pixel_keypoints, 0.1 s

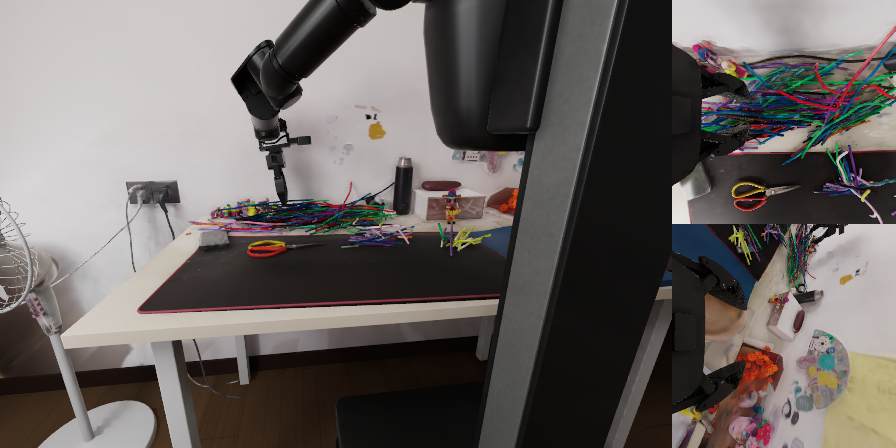R 710 -202 862, -38 36 85, 86 -18 47, 92. L -179 -76 1013, 17 97 16, 7 15 -99, 44. Camera 291, 0 -96 -29

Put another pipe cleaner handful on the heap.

L449398476453453472457451484
